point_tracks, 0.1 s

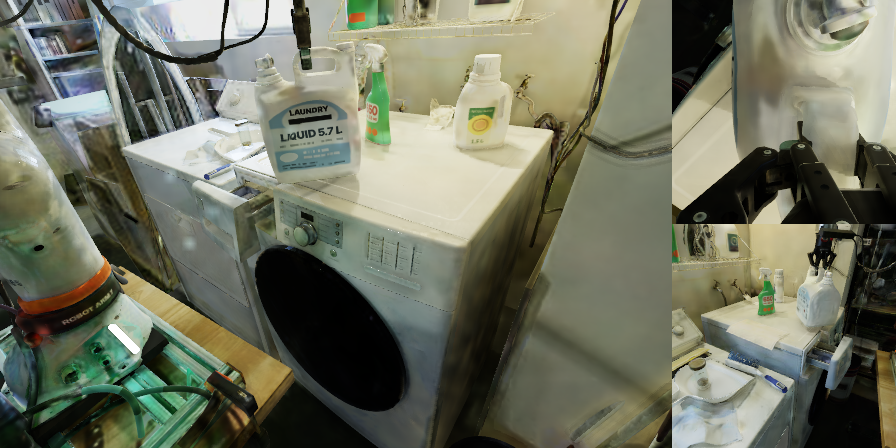R -62 -339 684, 9 84 54, -8 -54 84, 29. Camera 413, -8 -84 -53
0: (297.7, -7.4, 0.619)
1: (306.4, 63.8, 0.664)
2: (306.2, 61.0, 0.705)

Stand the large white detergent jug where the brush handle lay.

0: (334.7, -12.0, 0.611)
1: (340.3, 59.6, 0.667)
2: (339.3, 58.6, 0.684)
